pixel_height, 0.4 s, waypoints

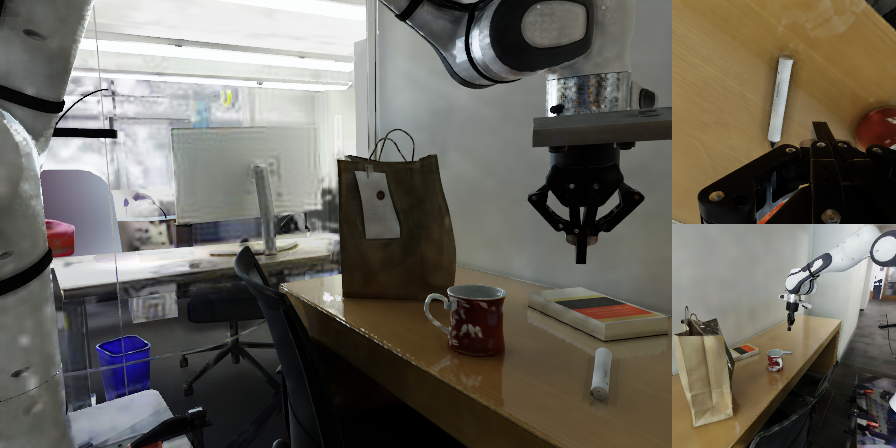R 313 113 563, 6 99 9, -91 1 42, 1. Camera 297, 0 12 99, 100 3 0

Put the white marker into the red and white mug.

R590282146512504491543
